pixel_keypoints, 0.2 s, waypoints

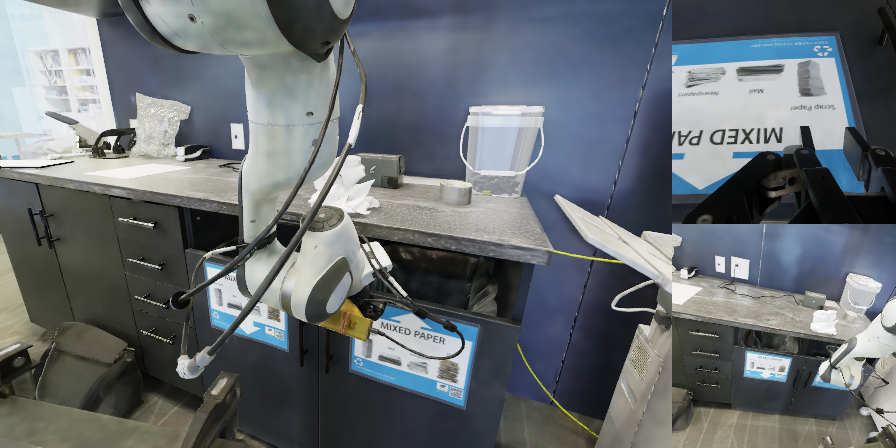R 60 214 760, 23 66 72, -88 -16 44, 30. Camera 226, 2 -95 -32

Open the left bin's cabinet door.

R479597513503646507475637508
